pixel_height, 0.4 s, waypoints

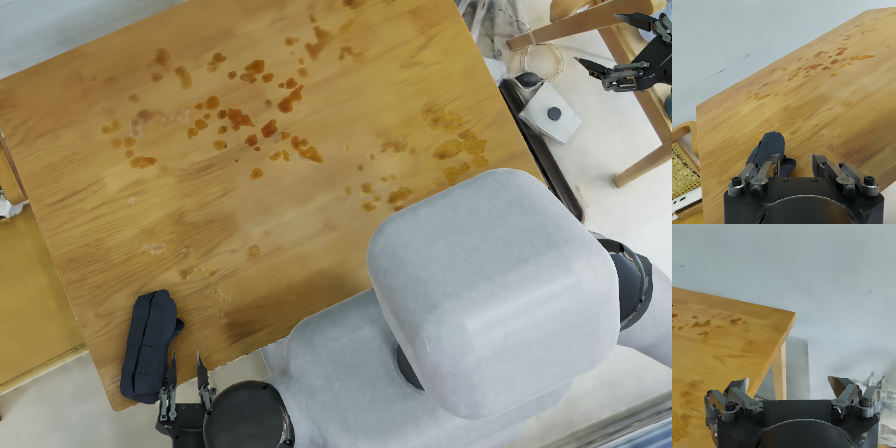R 383 1092 447, -59 58 56, 68 0 73, 88. L -226 1206 -16, -15 45 88, 94 35 -2, 33. Camera 1276, 0 99 16, 100 0 0

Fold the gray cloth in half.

L170359108513506500501
